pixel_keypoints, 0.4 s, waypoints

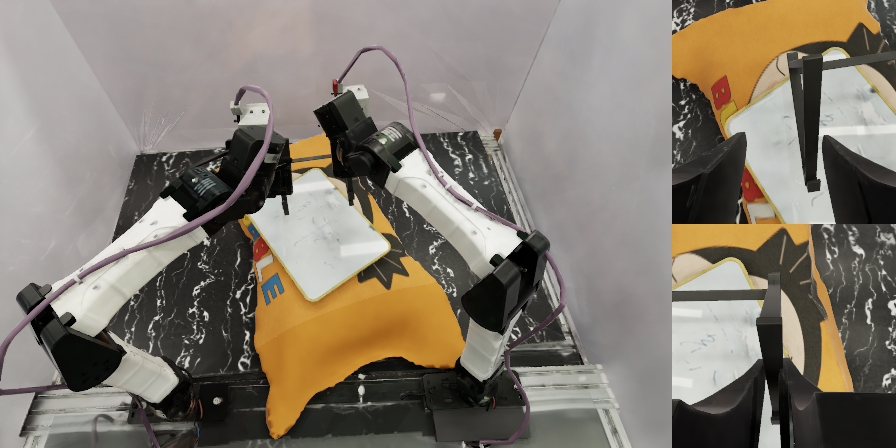R 24 -125 788, -9 -29 95, 99 -13 5, 10. L -131 -98 754, 0 -47 88, 100 -3 -2, 51. Camera 882, -3 -57 -82

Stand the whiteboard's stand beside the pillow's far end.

R511419496502398495512398493 L427460491452422494419424492
